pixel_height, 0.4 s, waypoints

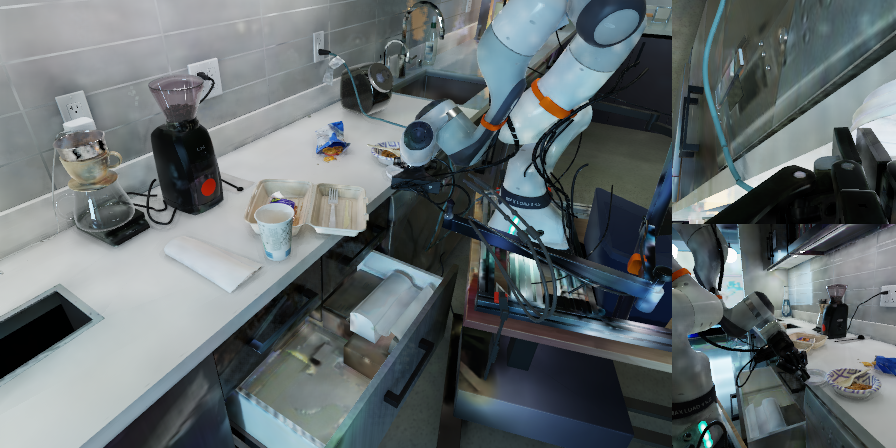R 247 600 1210, 16 63 76, -98 -1 21, 4. Camera 630, 0 56 83, 100 0 0

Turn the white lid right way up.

R411170027499499500496
